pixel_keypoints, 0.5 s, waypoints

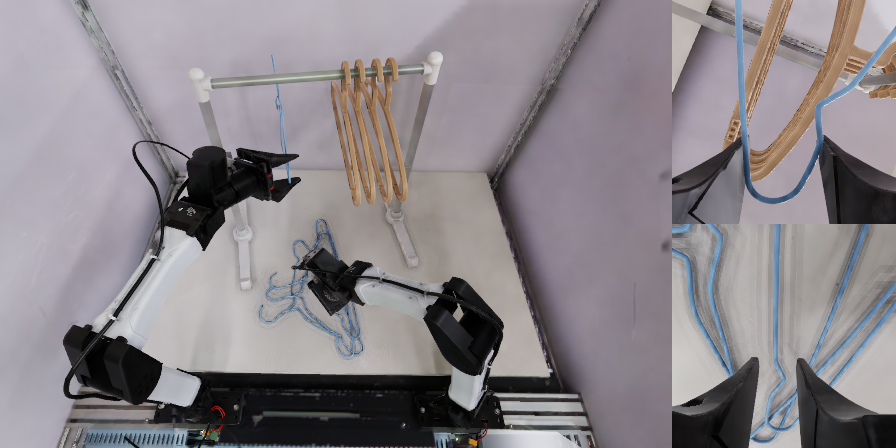R -12 215 955, -29 27 92, 74 -55 40, 28. L -94 -118 755, 60 -47 64, -4 -83 -56, 49. Camera 958, 1 -57 -82

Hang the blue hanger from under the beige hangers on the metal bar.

R507612497485625497501606499 L416442464457393477459411449
